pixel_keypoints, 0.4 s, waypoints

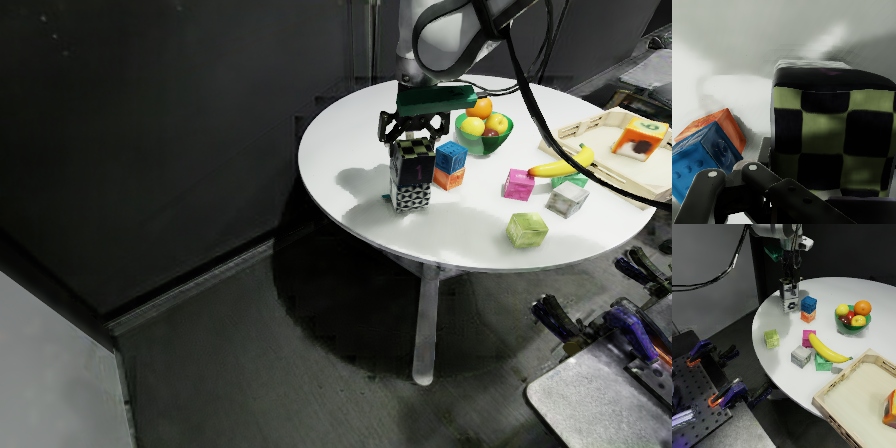R 170 -159 737, 7 70 71, -99 11 -1, 88. Camera 564, -8 -70 -71

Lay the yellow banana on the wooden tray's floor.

R600262413617343433568360413
